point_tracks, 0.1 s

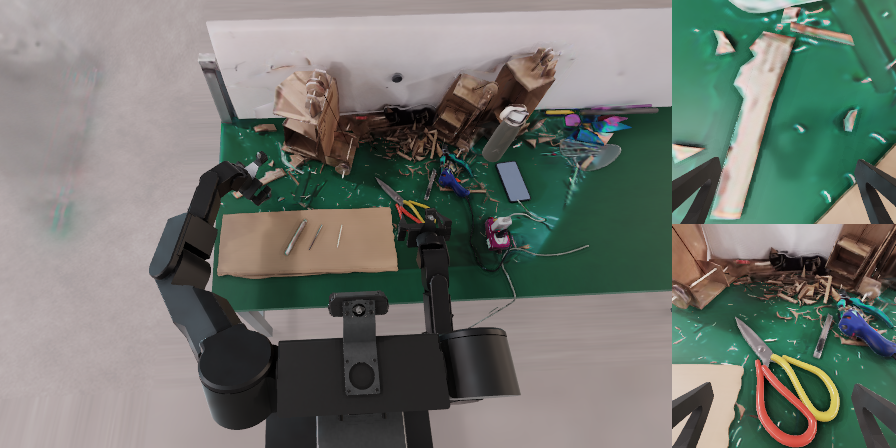R 246 -21 1126, -4 -68 73, 100 -6 1, 100. L -251 -118 1238, 29 11 95, 73 62 -29, 98. Camera 1130, 0 -42 -91
0: (429.1, 246.5, 1.037)
1: (399.6, 218.1, 1.125)
2: (440.4, 215.7, 1.126)
10: (238.3, 179.2, 1.124)
11: (270.4, 198.3, 1.221)
12: (245.8, 176.6, 1.255)

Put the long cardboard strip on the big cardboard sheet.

0: (429.1, 246.5, 1.037)
1: (399.7, 218.1, 1.125)
2: (440.4, 215.7, 1.126)
10: (234.7, 175.7, 1.134)
11: (266.9, 195.1, 1.232)
12: (241.7, 173.7, 1.266)
